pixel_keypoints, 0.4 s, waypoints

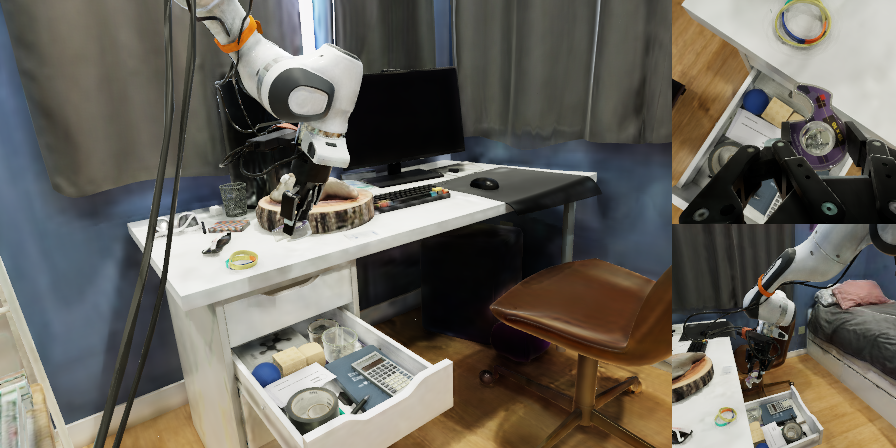R -84 2 887, -29 84 46, 40 -33 85, 50. Camera 342, -8 -96 -28

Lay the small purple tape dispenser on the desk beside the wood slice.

R479436628457501648465498603
